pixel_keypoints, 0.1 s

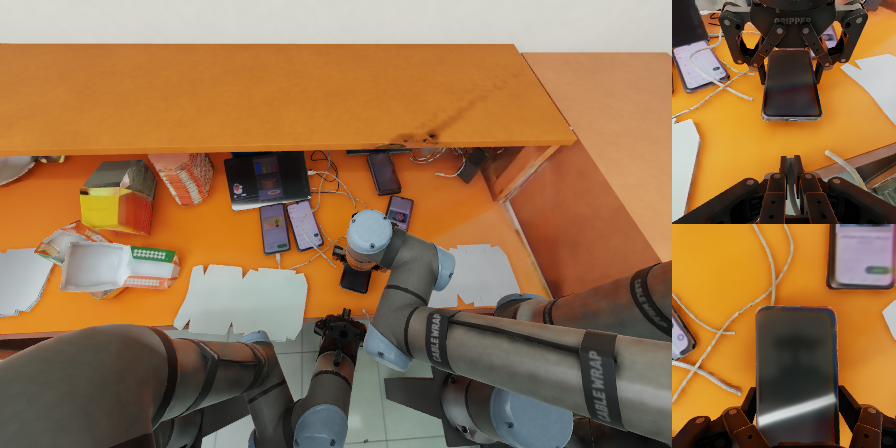R 64 114 762, 2 33 94, 97 23 -10, 78. L 26 229 694, 16 -30 94, 97 23 -9, 10. Camera 759, 3 -49 -87

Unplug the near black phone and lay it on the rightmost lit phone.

R526545497508554496537565498 L503685500514636501506633499
